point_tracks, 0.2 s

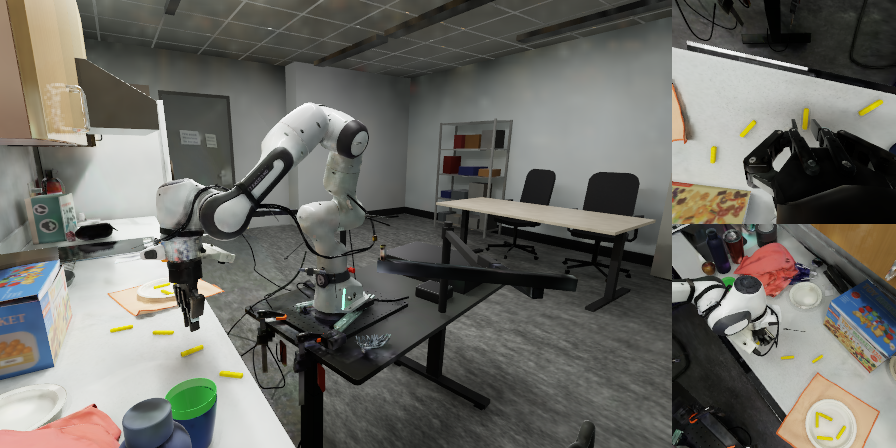R -353 243 834, 3 98 20, 69 13 -72, 31. Camera 612, 0 -98 -21
0: (186.3, 276.8, 0.810)
1: (187.9, 319.9, 0.852)
2: (195.9, 326.9, 0.815)

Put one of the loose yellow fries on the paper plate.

0: (183.6, 277.5, 0.792)
1: (184.6, 320.7, 0.836)
2: (192.3, 328.6, 0.799)
